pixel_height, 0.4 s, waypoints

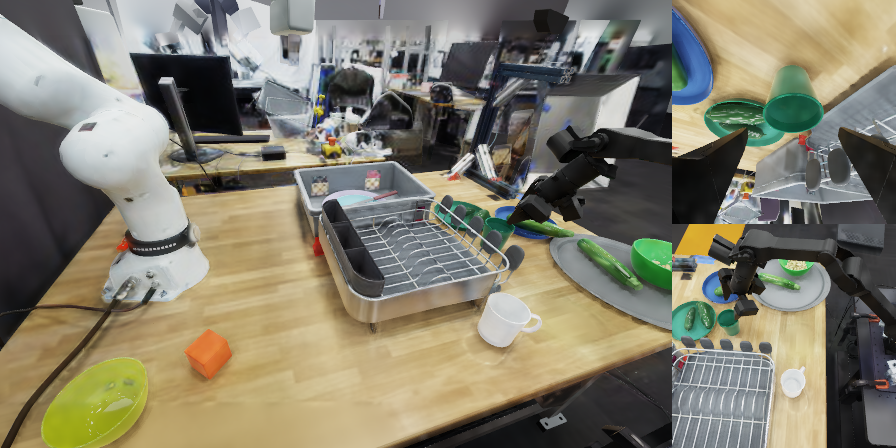R 485 367 609, -35 88 32, -65 2 -76, 85. Camera 493, 1 56 83, 100 -2 0

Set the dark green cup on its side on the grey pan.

R496234050498501501501
